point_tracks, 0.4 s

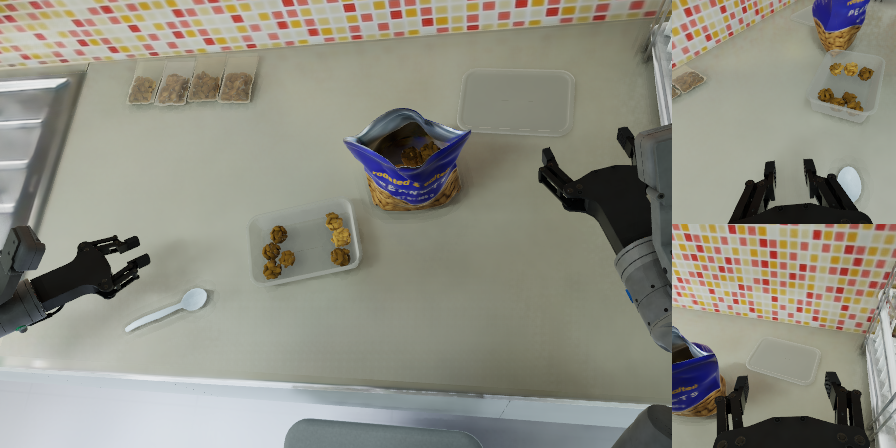R 267 -80 599, -11 -76 65, 96 -26 -14, 72. L -287 40 811, 80 -40 45, 58 70 -41, 28. Camera 778, -21 -39 -90
0: (637.4, 235.6, 0.522)
1: (542.8, 160.6, 0.606)
2: (631.3, 136.7, 0.593)
10: (51.5, 290.1, 0.757)
11: (144.1, 264.2, 0.801)
12: (129.6, 240.3, 0.821)

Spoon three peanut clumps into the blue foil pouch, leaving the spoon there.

10: (40.1, 326.6, 0.780)
11: (133.7, 320.1, 0.819)
12: (127.3, 292.2, 0.839)
